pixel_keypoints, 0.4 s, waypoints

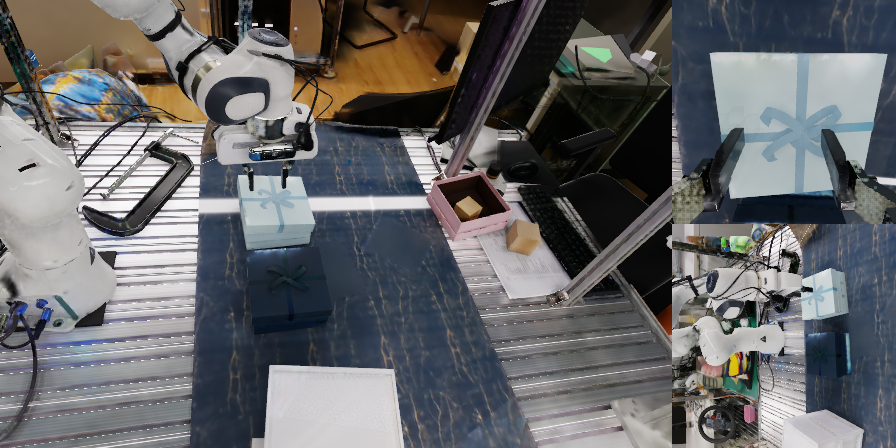R -149 -90 919, -15 66 74, 95 -11 28, 60. Camera 773, 15 -65 -74

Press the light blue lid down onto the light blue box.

R434382511414447509451443511
